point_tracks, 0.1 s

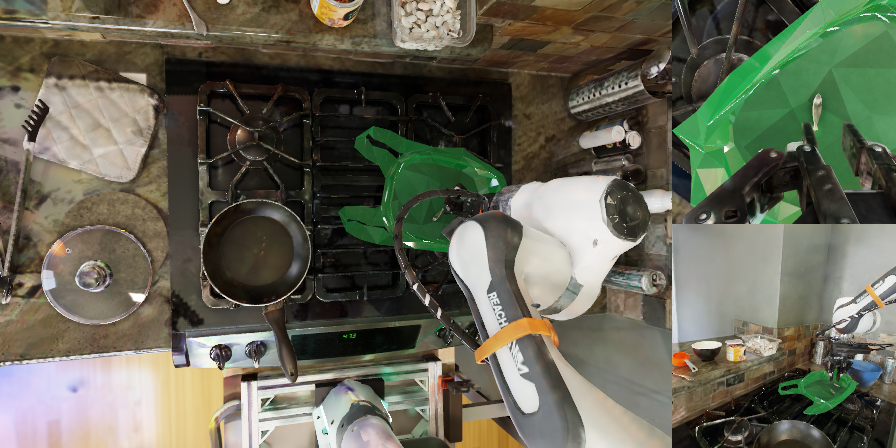R 236 -18 710, -21 -1 98, -69 -70 -15, 26. Camera 770, 21 1 -98
0: (491.4, 214.1, 0.593)
1: (460.7, 223.2, 0.714)
2: (446.1, 207.1, 0.707)

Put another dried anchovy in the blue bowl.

0: (480.8, 216.6, 0.616)
1: (452.7, 225.1, 0.737)
2: (438.7, 209.3, 0.730)
